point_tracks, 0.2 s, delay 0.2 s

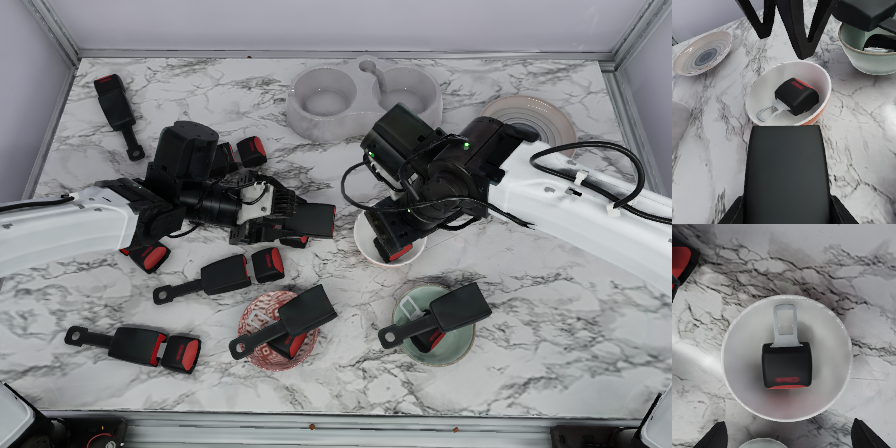R 96 0 663, -12 22 97, 86 -46 21, 71. L -60 -9 687, 89 16 44, -9 98 -16, 48. Camera 720, -1 -44 -90
0: (428.3, 201.4, 0.547)
1: (376.0, 238.6, 0.653)
2: (428.0, 209.6, 0.672)
10: (216.0, 203.9, 0.635)
11: (293.4, 240.3, 0.682)
12: (298.3, 196.0, 0.693)

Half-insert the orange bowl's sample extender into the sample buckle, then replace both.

0: (418.0, 202.5, 0.573)
1: (369.7, 237.5, 0.680)
2: (420.1, 209.0, 0.698)
10: (212.9, 202.4, 0.618)
11: (295.5, 225.7, 0.662)
12: (298.0, 209.5, 0.664)
